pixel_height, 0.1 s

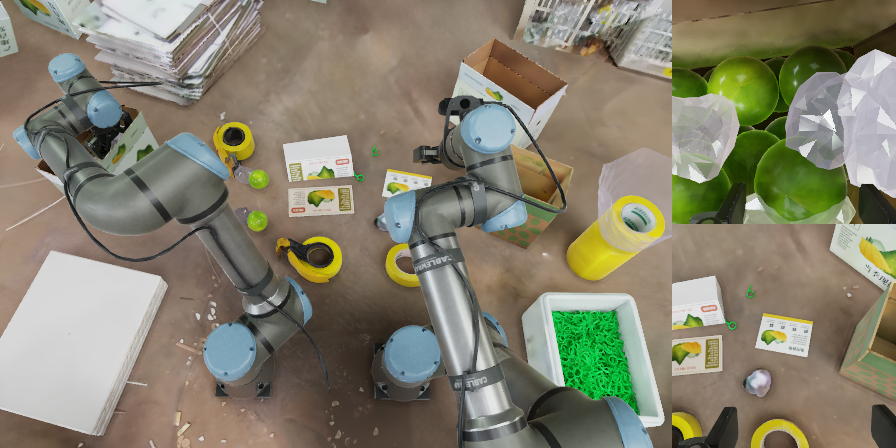R 231 847 599, 1 89 46, 100 -1 -2, 87. L -621 1100 816, 0 100 0, 51 0 86, 72. Camera 1269, -1 89 46, 100 1 0

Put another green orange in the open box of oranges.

R445160421500500500501 L119147186500500500499
